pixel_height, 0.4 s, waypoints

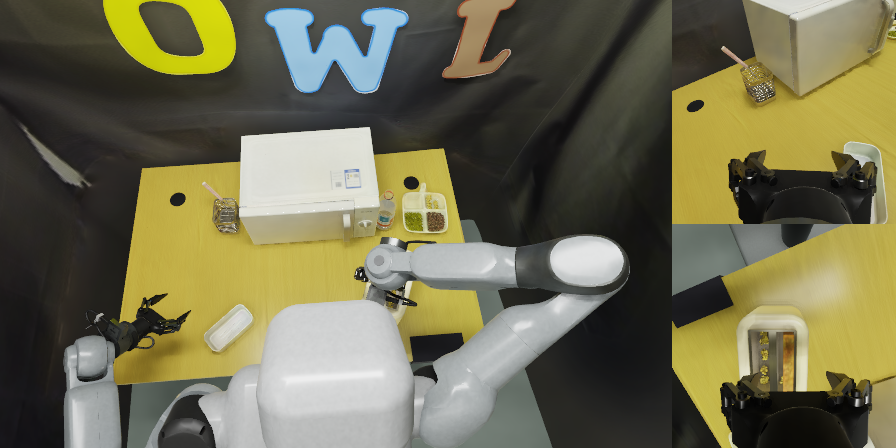R 107 1097 328, 4 98 18, -96 -1 27, 89. L -475 1167 288, 36 68 64, 84 7 -54, 89. Camera 1356, -1 91 42, 100 1 0

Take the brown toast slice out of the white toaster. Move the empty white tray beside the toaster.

R379282258500500500500 L209325085474525501500
